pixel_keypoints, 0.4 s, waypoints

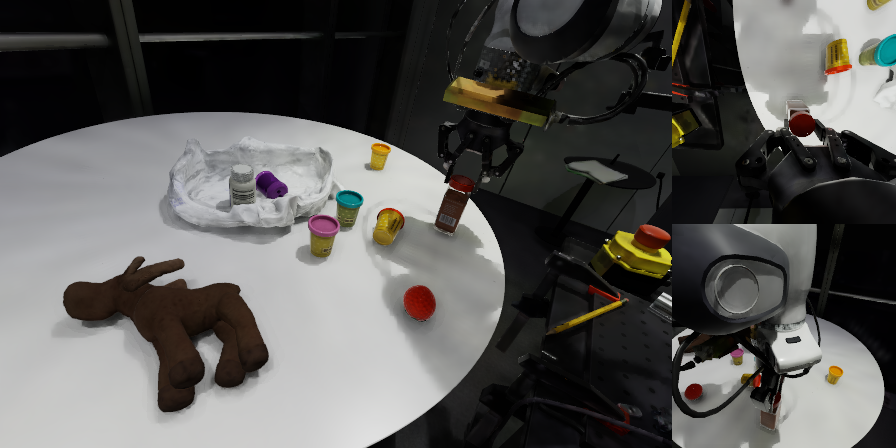R 231 -76 597, -13 81 57, -84 -39 37, 43. Camera 351, 13 -81 -57

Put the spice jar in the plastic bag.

R654322477634427492621420468
